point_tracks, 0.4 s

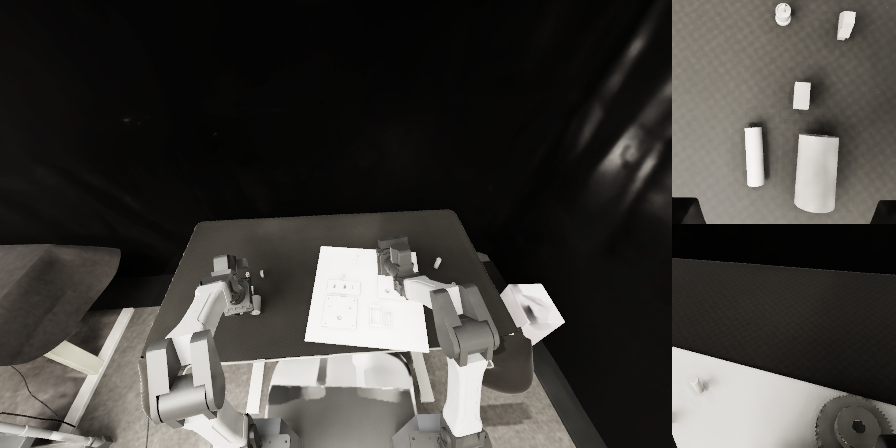R 180 150 1006, -16 -27 95, 98 -15 12, 37. L -293 283 858, -7 37 93, 98 -17 14, 33. Camera 865, -2 -70 -72
0: (395.8, 278.9, 0.892)
1: (376.8, 265.1, 1.003)
2: (391.3, 262.6, 1.009)
10: (233.9, 309.7, 0.747)
11: (252.9, 310.6, 0.862)
12: (236.0, 314.1, 0.855)

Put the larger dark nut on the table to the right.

0: (396.0, 280.6, 0.893)
1: (377.0, 267.1, 1.005)
2: (391.6, 264.5, 1.011)
10: (230.5, 322.7, 0.734)
11: (247.2, 308.8, 0.857)
12: (230.2, 313.1, 0.848)
